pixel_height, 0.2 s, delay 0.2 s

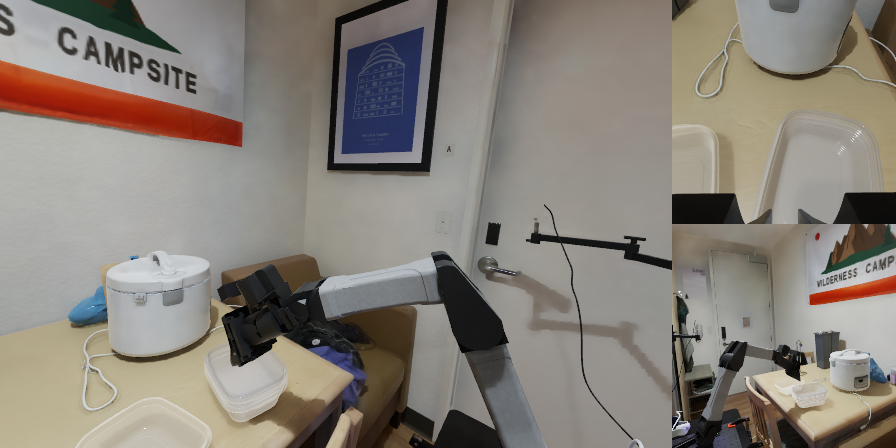R -177 380 526, -65 58 49, 58 -3 81, 22. Camera 520, 1 14 99, 100 -7 0

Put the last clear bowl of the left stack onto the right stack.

R205372145498483503500
